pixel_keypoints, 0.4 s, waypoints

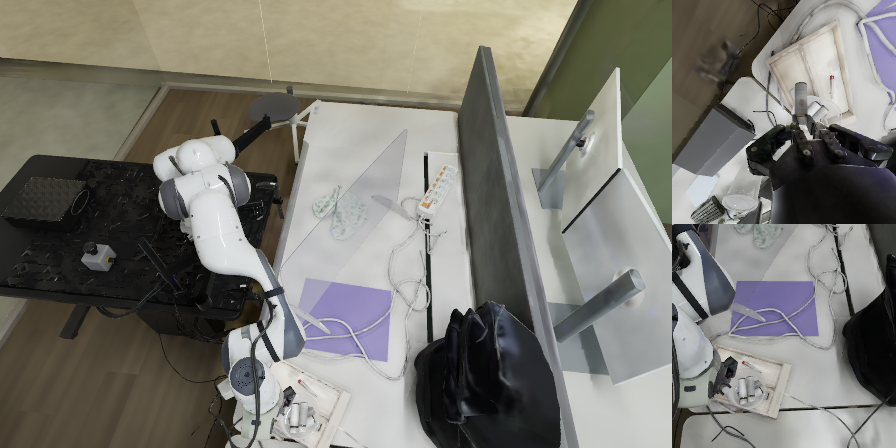R -158 513 1006, 5 62 78, 78 -52 36, 21. Camera 1266, 0 -58 -81

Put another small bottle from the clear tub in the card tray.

R423749548433771547436761542
